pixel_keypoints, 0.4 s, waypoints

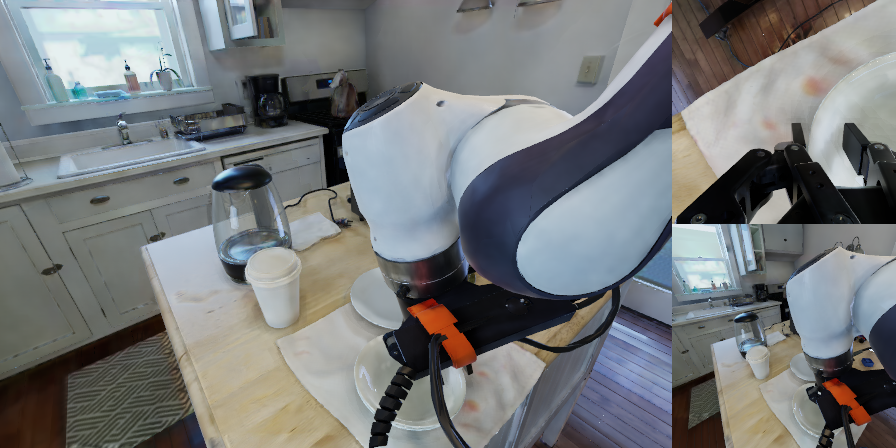R 149 186 418, 33 82 47, -93 37 0, 35. Camera 404, -6 -89 -46

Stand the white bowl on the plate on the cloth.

R593621516618712515604721516
